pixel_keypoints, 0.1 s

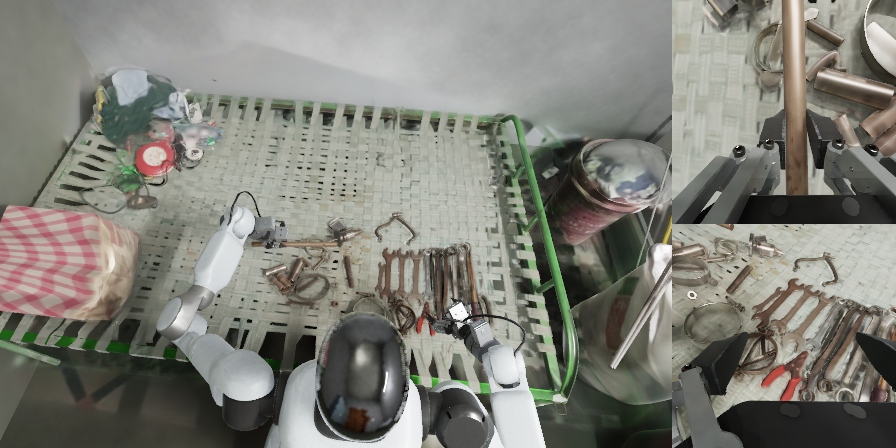R 336 268 1219, -31 -31 90, 89 -44 16, 98. L -200 78 1457, 40 31 86, -1 94 -34, 20. Camera 1403, 2 -53 -85

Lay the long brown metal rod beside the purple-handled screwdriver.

R617629520581619517604589516 L448518476465533481466525475
